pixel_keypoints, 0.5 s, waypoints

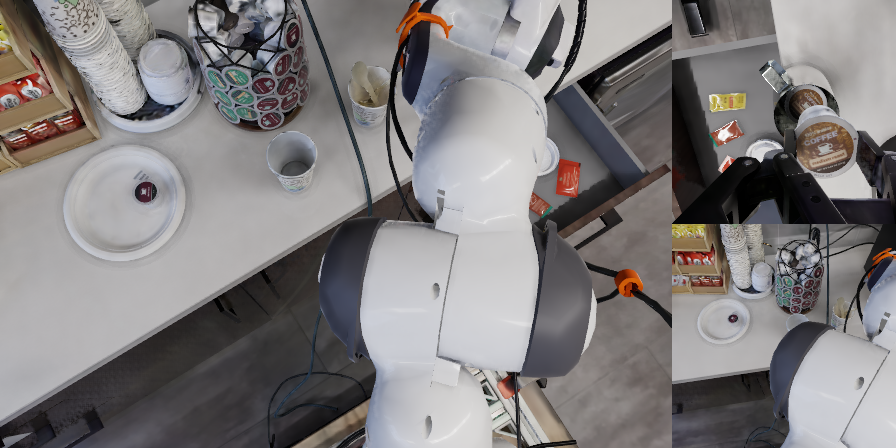R 246 -230 1015, 0 27 96, -36 -90 25, 47. Camera 1086, 0 -26 -96

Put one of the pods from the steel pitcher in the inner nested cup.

R564259433566347440548290442
